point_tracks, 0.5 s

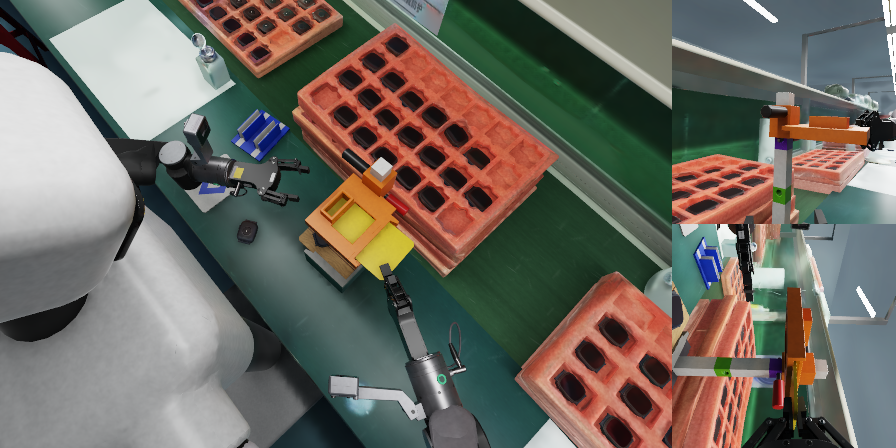R 79 73 605, -31 -89 32, -1 -33 -94, 3. L -76 -79 744, 96 17 -23, -25 88 -39, 59. Camera 851, 0 -34 -94
0: (414.4, 346.2, 0.567)
1: (385.0, 272.0, 0.616)
2: (386.6, 268.8, 0.594)
10: (241.4, 174.1, 0.772)
11: (290.9, 200.7, 0.729)
12: (302.9, 166.2, 0.760)

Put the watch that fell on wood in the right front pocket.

0: (411.6, 344.9, 0.567)
1: (381.3, 272.4, 0.625)
2: (384.0, 266.4, 0.586)
10: (240.3, 202.4, 0.771)
11: (300.3, 221.9, 0.783)
12: (298.9, 187.3, 0.814)
